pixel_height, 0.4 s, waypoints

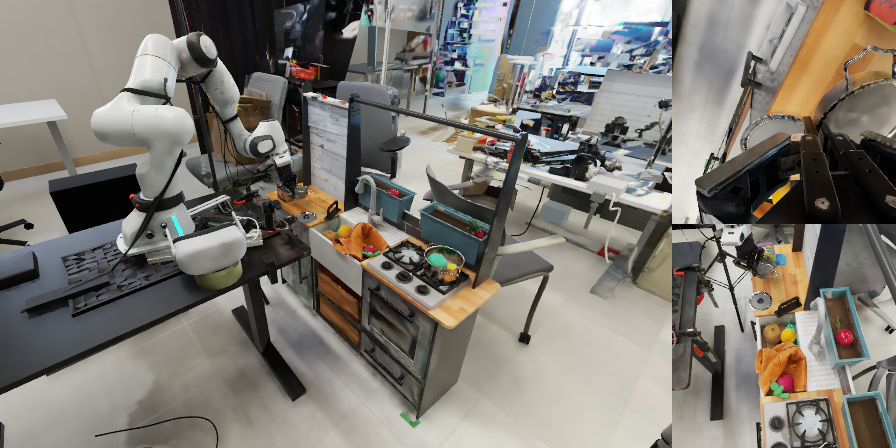R -199 698 1397, 22 98 -3, 43 -7 90, 7. Camera 890, 0 52 85, 100 0 0

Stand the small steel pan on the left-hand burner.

R314202222503489499493
